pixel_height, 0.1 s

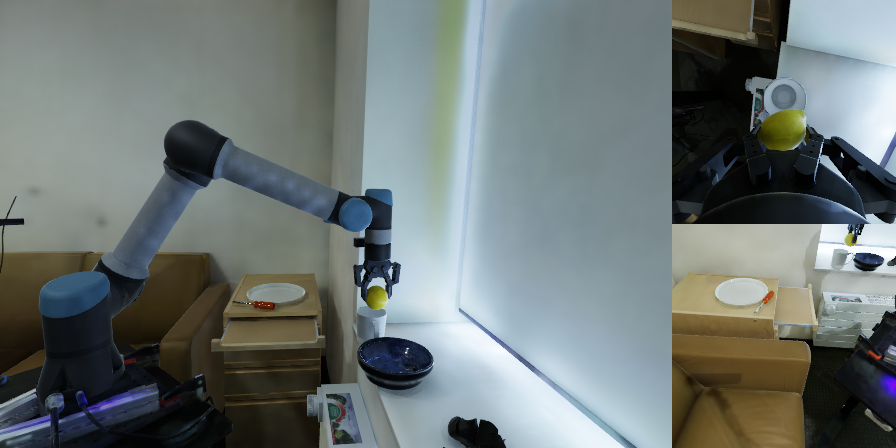R 121 324 919, 0 100 0, 96 0 28, 61. Camera 527, 0 13 99, 100 -1 0

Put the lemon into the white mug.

R373292203500499500474
